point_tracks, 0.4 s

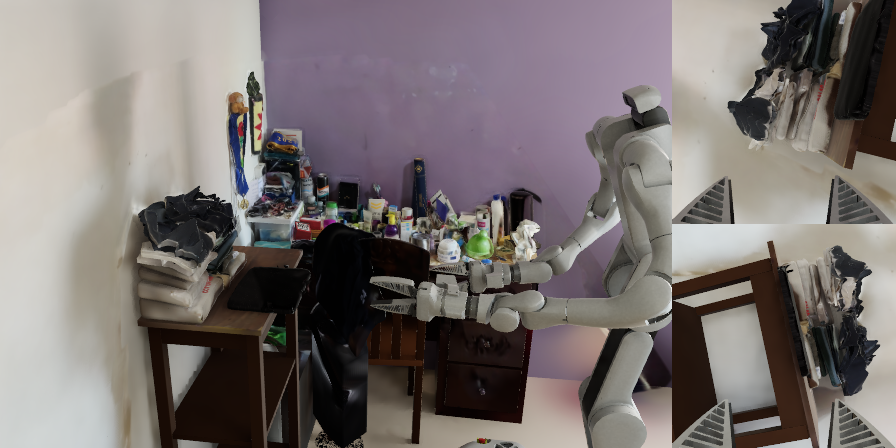R 321 185 2038, -99 10 2, -10 -99 -12, 70. L 106 182 1674, -96 -11 27, 6 83 56, 70. Base. Camera 887, 0 -94 -34
0: (472.1, 277.5, 2.036)
1: (436.2, 294.7, 2.043)
2: (433.9, 267.5, 2.032)
10: (420.7, 298.9, 1.642)
11: (376.3, 305.1, 1.700)
12: (375.6, 279.2, 1.649)
base: (0.000, 0.000, 0.000)

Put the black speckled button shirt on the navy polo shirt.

0: (480.1, 278.8, 2.023)
1: (443.6, 295.0, 2.027)
2: (443.8, 269.5, 1.997)
10: (420.8, 295.6, 1.619)
11: (375.5, 299.1, 1.677)
12: (378.6, 269.1, 1.642)
